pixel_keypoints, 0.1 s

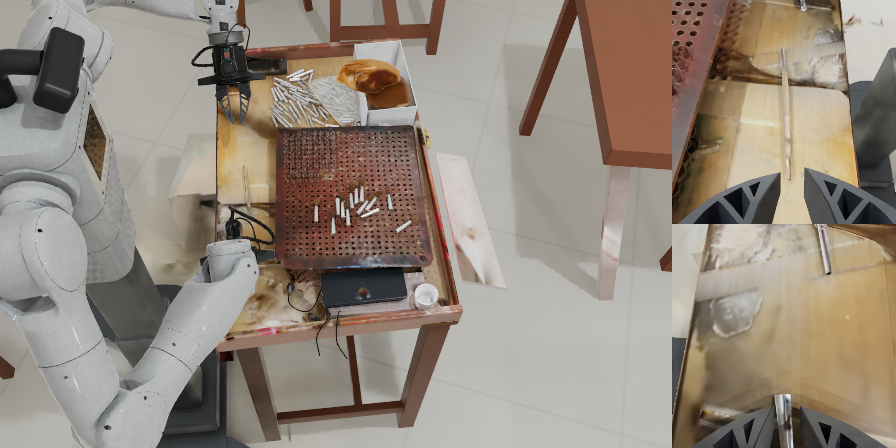R -205 70 1379, -8 -6 99, 99 -10 8, 13. L -224 -237 1445, 9 96 26, -99 12 -8, 22. Camera 1203, 0 -55 -84

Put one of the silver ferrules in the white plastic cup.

R402558499400549500410547499 L394263500390345500412343500
